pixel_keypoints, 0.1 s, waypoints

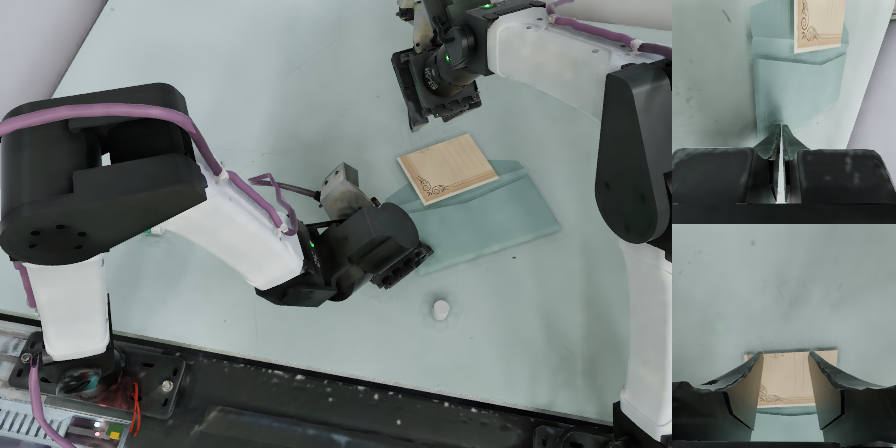R 136 -158 824, -16 3 99, 94 -30 16, 46. L 115 34 754, 51 -26 82, 60 -57 -56, 0. Camera 689, 0 -50 -87

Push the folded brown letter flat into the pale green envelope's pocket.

R620315538568351533610333533 L542588513584538515572552517
